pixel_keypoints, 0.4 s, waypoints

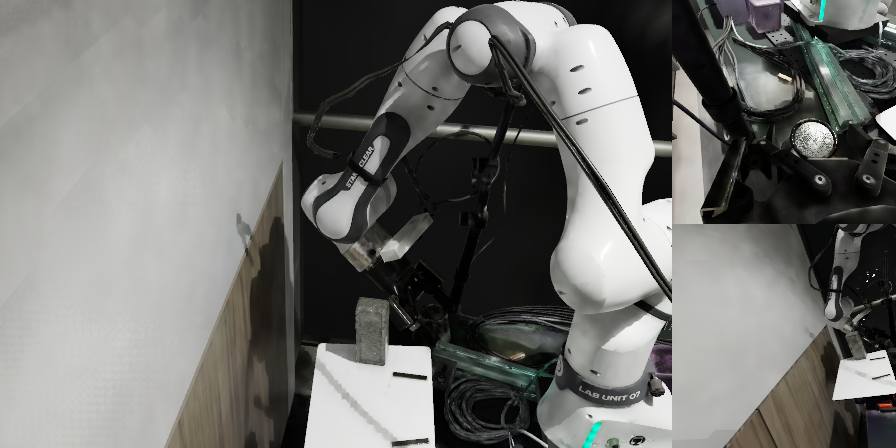R 194 181 1330, 70 72 -1, -52 49 -70, 88. Camera 976, 0 -81 -59

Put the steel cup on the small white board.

R556580508612625507588676508
